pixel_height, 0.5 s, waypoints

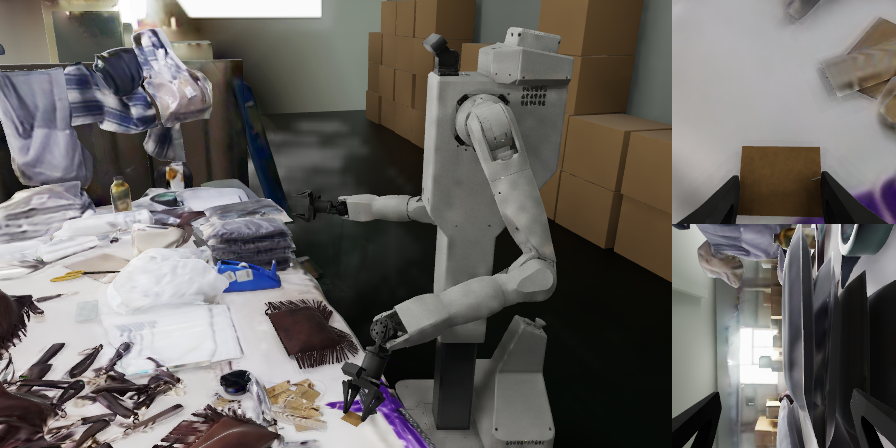R -177 789 2395, -99 -2 10, -2 100 0, 79. L 47 927 1197, -38 75 -54, -80 4 60, 49. Base. Camera 940, 0 34 94, 100 0 0

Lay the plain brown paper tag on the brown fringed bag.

R294205151500500500501 L355403039503501497495
